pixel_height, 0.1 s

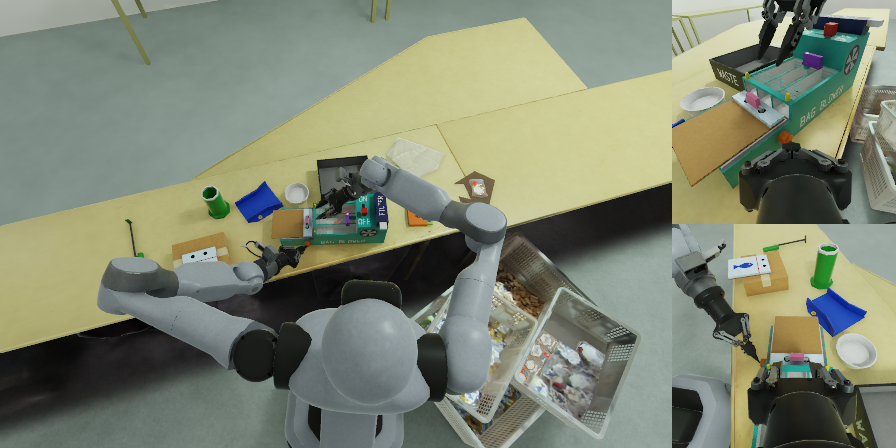R -67 1110 627, -64 76 -3, -5 0 100, 45. L -113 1214 536, 56 58 60, 73 0 -68, 0. Camera 1249, 0 89 46, 100 0 0

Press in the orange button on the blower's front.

R315214126500501500499 L307244036501500500500
